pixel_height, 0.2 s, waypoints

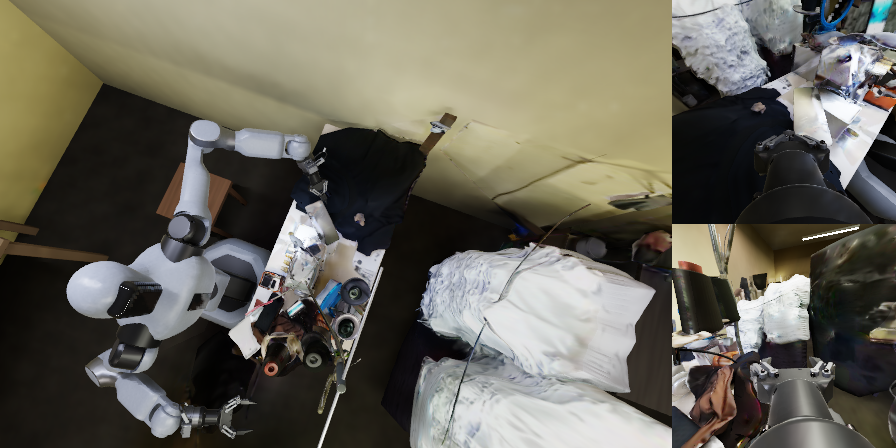R -304 1307 -470, 95 29 -9, -10 2 -100, 90. L -50 1449 370, 35 71 -62, -87 0 -49, 0. Camera 1549, 0 98 18, 100 0 0

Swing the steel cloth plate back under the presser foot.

L319207097500504501500
